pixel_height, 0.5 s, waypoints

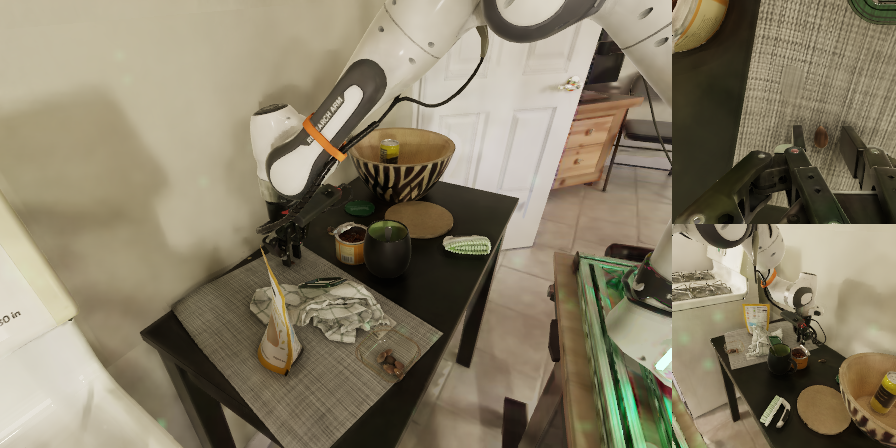R -126 521 681, 1 100 -1, -56 0 -83, 33. Camera 542, -2 54 84, 100 4 0

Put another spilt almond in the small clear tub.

R292260013500500500499
